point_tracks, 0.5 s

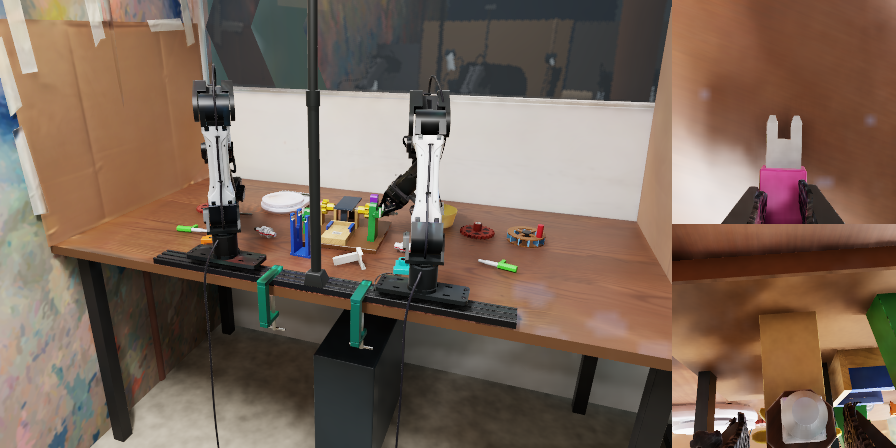R 139 -43 1478, -62 66 43, -29 31 -90, 35. L -318 -27 1528, 6 74 68, 100 -5 -4, 17. Camera 575, 0 -93 -36
0: (410.3, 181.6, 1.427)
1: (384.5, 207.0, 1.503)
2: (380.7, 212.2, 1.454)
10: (224.1, 184.5, 1.447)
11: (238.4, 215.0, 1.528)
12: (226.4, 215.6, 1.529)

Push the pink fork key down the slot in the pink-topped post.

0: (422.0, 163.0, 1.393)
1: (396.7, 190.7, 1.472)
2: (393.0, 196.0, 1.422)
10: (243.4, 157.1, 1.461)
11: (268.9, 185.8, 1.522)
12: (263.9, 189.9, 1.518)
